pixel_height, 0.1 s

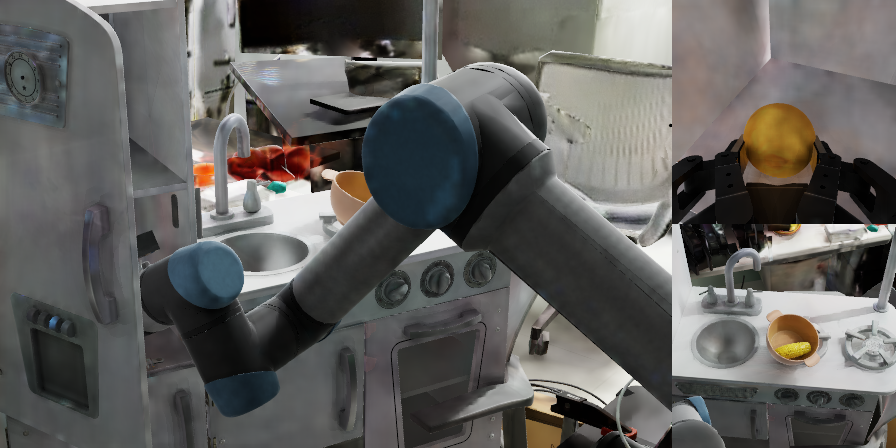R -324 607 1199, -65 52 56, 65 0 76, 50. Camera 835, 0 36 93, 100 0 0

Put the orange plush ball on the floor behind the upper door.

R081332219503499503460
